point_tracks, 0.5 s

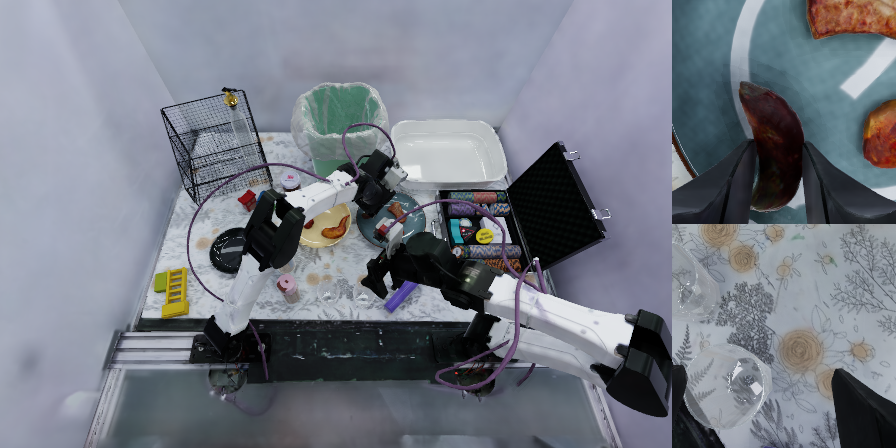R 92 113 754, -71 -9 70, 61 -58 54, 75. L 115 -43 952, 40 15 90, 63 67 -39, 22. Camera 848, -2 -50 -87
0: (417.0, 280.7, 0.670)
1: (362.6, 283.3, 0.729)
2: (383.6, 257.6, 0.779)
10: (360.4, 201.6, 0.843)
11: (377.8, 214.5, 0.944)
12: (368.5, 205.6, 0.960)

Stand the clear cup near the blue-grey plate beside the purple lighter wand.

0: (429.5, 274.2, 0.676)
1: (375.1, 267.2, 0.733)
2: (394.5, 257.5, 0.787)
10: (361.4, 203.3, 0.852)
11: (379.9, 219.0, 0.948)
12: (367.6, 206.9, 0.972)
